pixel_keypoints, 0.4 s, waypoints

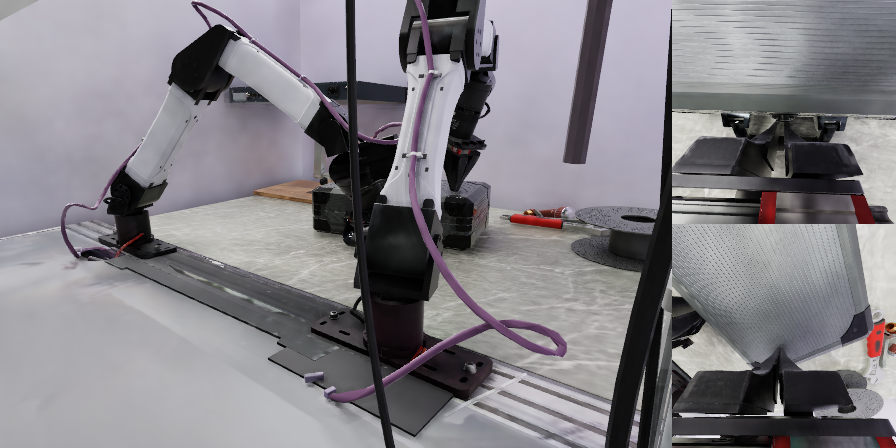R 228 -80 869, -21 81 54, 84 -13 52, 0. L 81 12 865, 39 37 84, 89 10 -45, 9. Camera 264, -1 -97 -26

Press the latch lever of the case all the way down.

R639357501611444497620443501 L522474505548513505537510502
